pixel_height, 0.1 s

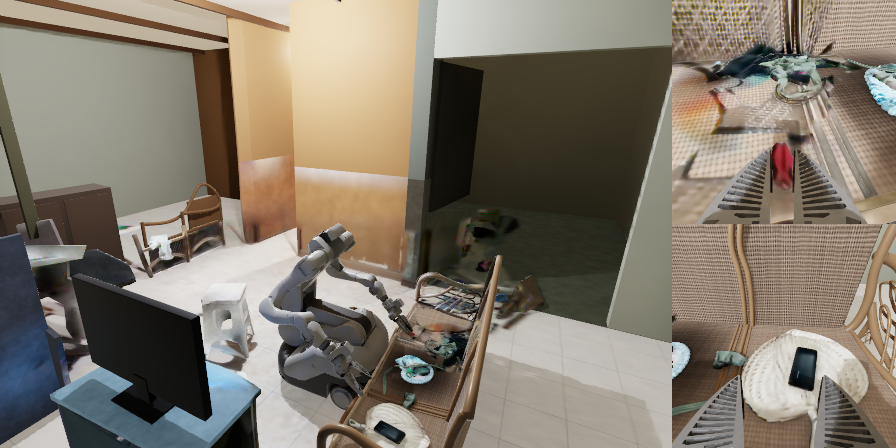R 131 1178 1321, 73 62 -30, -38 0 -92, 98. L 463 1338 1968, 60 67 -44, -60 0 -80, 28. Camera 1359, 0 30 95, 100 0 0

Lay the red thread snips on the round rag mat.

R365385181500500500502 L410329034500500500494
